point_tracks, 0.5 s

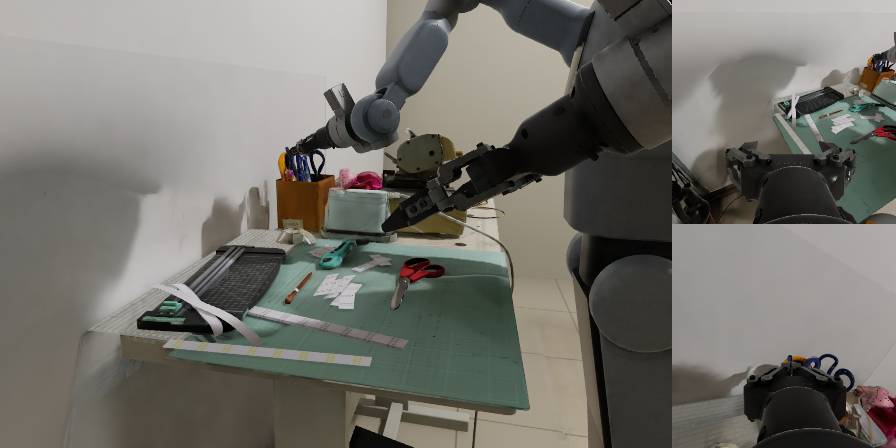R -111 -173 1250, -65 14 75, 62 -47 62, 4. L 70 -5 473, -66 41 63, 62 -19 76, 103. Camera 334, 0 -97 -24
0: (321.1, 139.8, 1.160)
1: (286.7, 154.5, 1.242)
2: (293.4, 150.7, 1.257)
10: (529.9, 153.6, 0.397)
11: (443.8, 208.1, 0.520)
12: (375.2, 232.3, 0.426)

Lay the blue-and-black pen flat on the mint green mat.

0: (320.6, 84.9, 1.131)
1: (285.9, 103.2, 1.215)
2: (291.7, 100.5, 1.227)
